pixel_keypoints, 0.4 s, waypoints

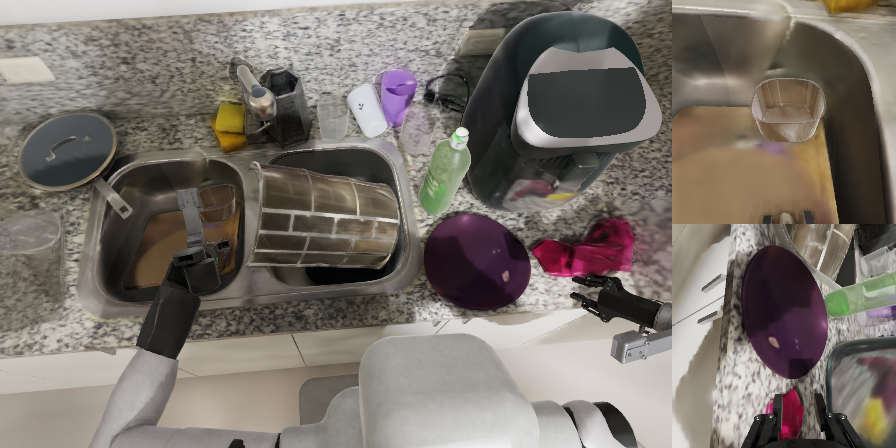R 492 131 863, -58 -25 78, -7 -93 -35, 30. L -307 53 1079, -14 -12 98, 97 -22 11, 31. Camera 1123, 0 -44 -90

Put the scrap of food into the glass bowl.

R809633500740614501743578499 L373546510388530509372535510
